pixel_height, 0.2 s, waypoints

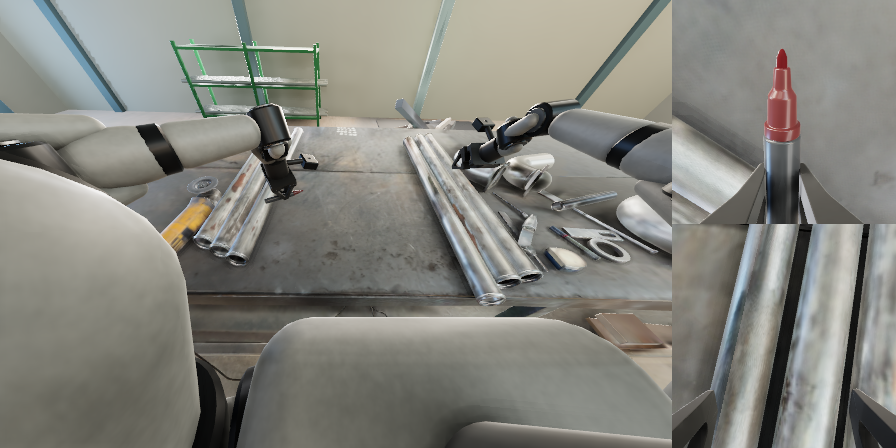R 439 310 584, -9 78 62, 99 0 13, 65. L -148 349 459, -1 98 21, 48 19 -85, 15. Base. Camera 462, 1 72 70, 100 -2 0

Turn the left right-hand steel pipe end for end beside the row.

R462168144500504499502 L268197112500482501485 B500500500
